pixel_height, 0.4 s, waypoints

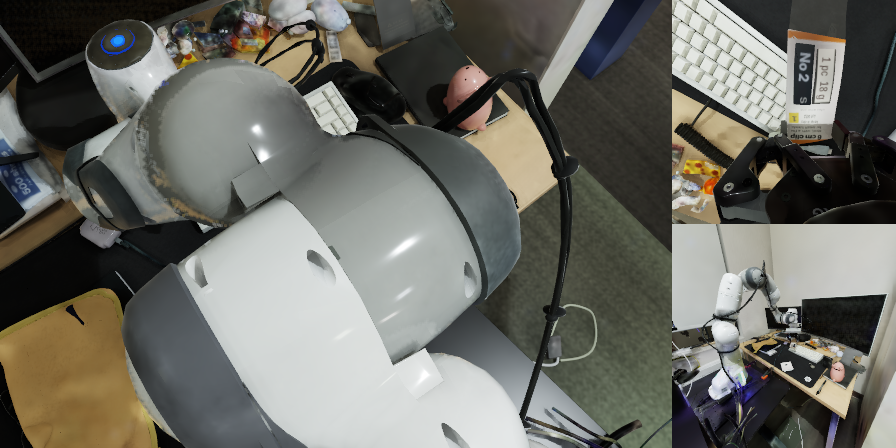R -223 852 398, -1 100 1, -36 1 -93, 60. Camera 936, 0 93 36, 100 0 0

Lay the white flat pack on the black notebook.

R279127088499444499460
